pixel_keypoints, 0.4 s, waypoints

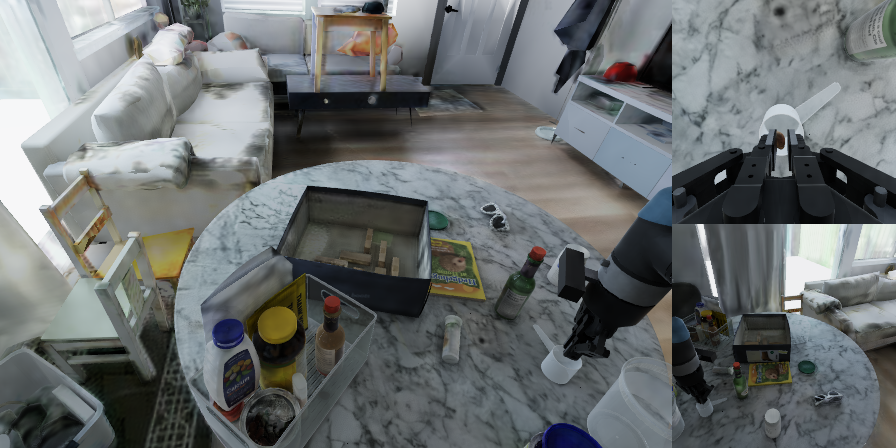R 403 207 581, -4 78 62, 48 -53 70, 10. Camera 585, 4 -78 -62

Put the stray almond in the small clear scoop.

R772621510735694514735680502
